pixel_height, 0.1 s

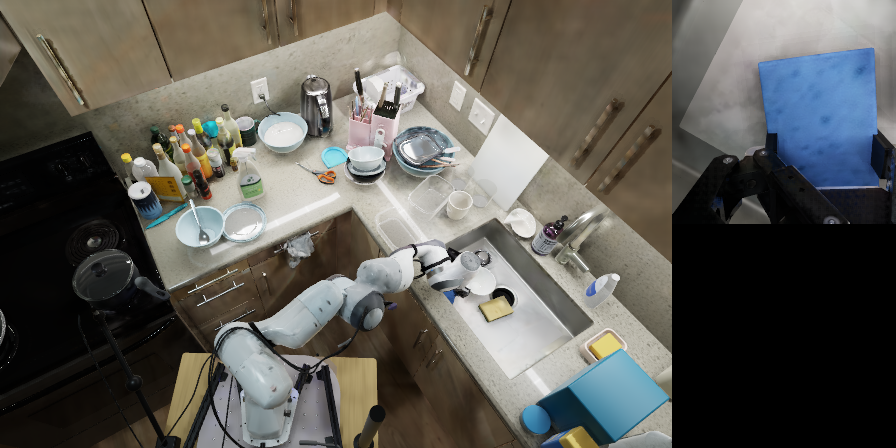R 457 1591 738, 1 99 15, 87 6 -48, 65. Camera 1604, 1 83 55, 100 -1 0

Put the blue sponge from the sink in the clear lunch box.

R450283085499498501459
